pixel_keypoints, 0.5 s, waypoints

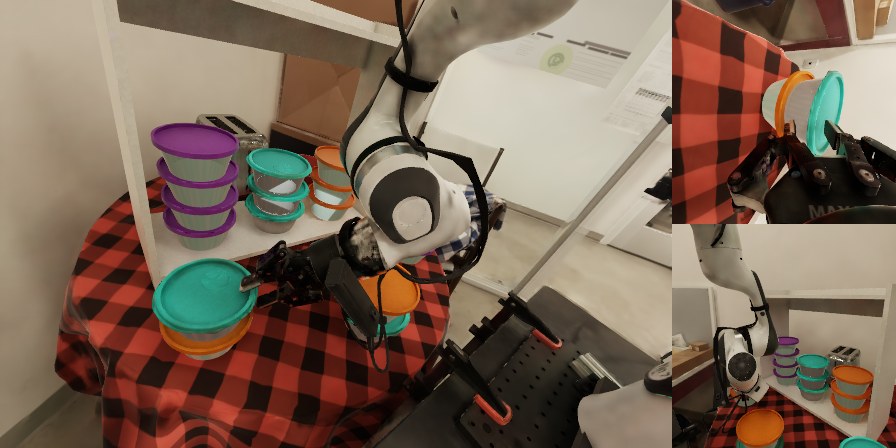R -131 112 459, -91 40 14, -40 -70 -59, 44. Camera 494, 24 -80 -56

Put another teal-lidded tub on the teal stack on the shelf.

R487560502424606475417597531
